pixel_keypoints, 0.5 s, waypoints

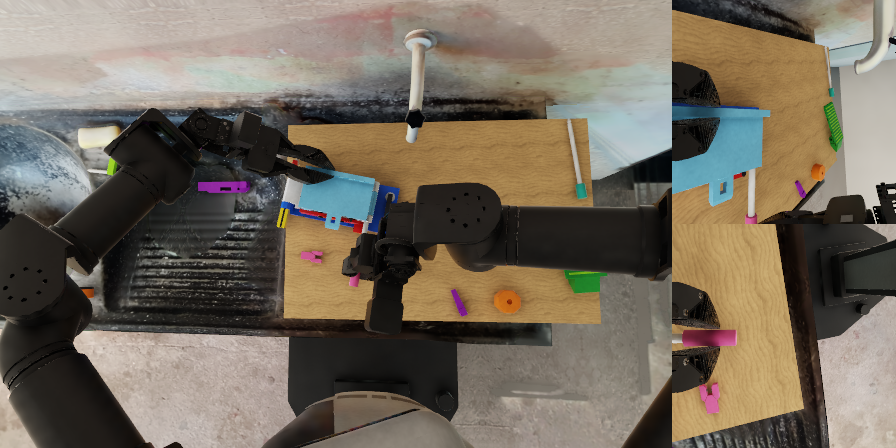R 41 98 794, -22 32 92, -96 -22 -16, 17. L -15 -101 796, 89 23 40, -21 97 -9, 10. Camera 890, -9 -12 -99

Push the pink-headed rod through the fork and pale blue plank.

R542536503528561501518558504 L435395501491430501493415500
